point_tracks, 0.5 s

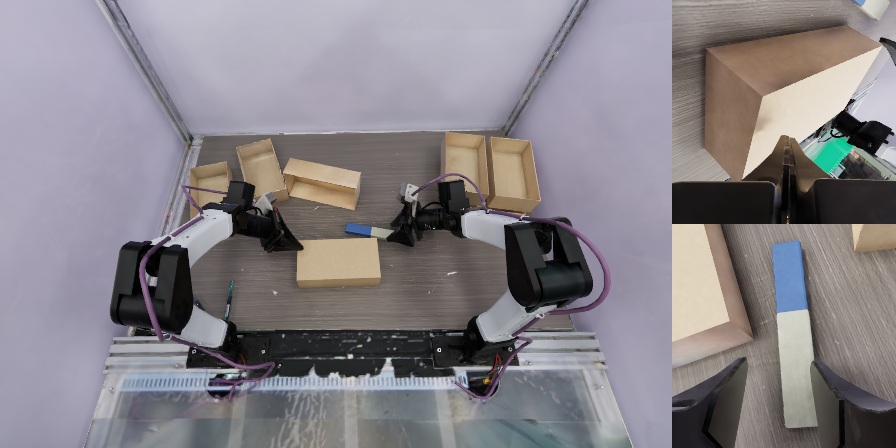R 158 17 901, -87 6 50, 28 -77 58, 49. L -102 56 853, 72 19 66, 62 -60 -50, 0. Camera 856, -3 -49 -87
0: (435.2, 228.0, 0.841)
1: (389.7, 239.9, 0.881)
2: (394.1, 220.8, 0.921)
10: (258.3, 237.6, 0.774)
11: (300.1, 242.9, 0.848)
12: (295.9, 247.2, 0.858)

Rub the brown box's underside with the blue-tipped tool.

0: (435.0, 226.2, 0.855)
1: (390.0, 240.5, 0.889)
2: (393.0, 216.6, 0.928)
10: (262.2, 233.8, 0.780)
11: (303.9, 239.2, 0.852)
12: (299.6, 243.0, 0.863)
